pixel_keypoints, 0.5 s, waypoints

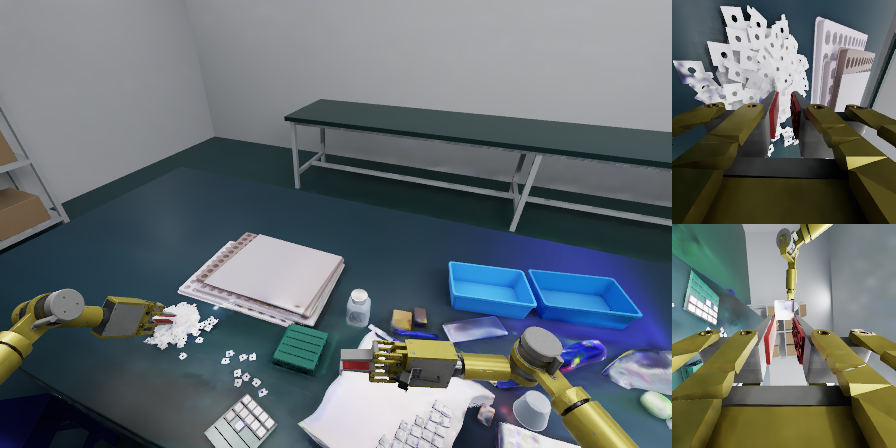R 24 267 627, -100 -6 -1, 6 -86 -51, 19. L -500 280 954, 30 28 91, 34 -92 17, 13. Base. Camera 809, 0 -83 -55

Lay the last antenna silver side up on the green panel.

R573707500512709495513696505 L299638499338629500331649498 B500500500
